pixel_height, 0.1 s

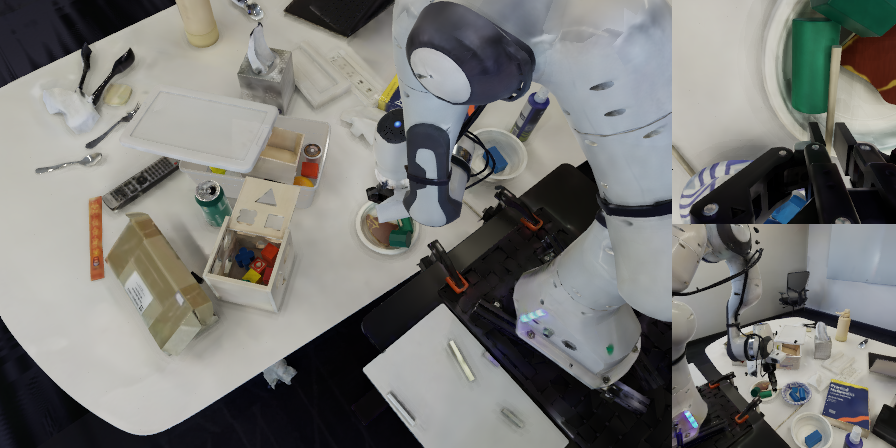R 152 942 544, 12 99 12, -97 14 -17, 15. Camera 978, 1 89 46, 100 -1 0

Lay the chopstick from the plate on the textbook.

R394203029501500501485
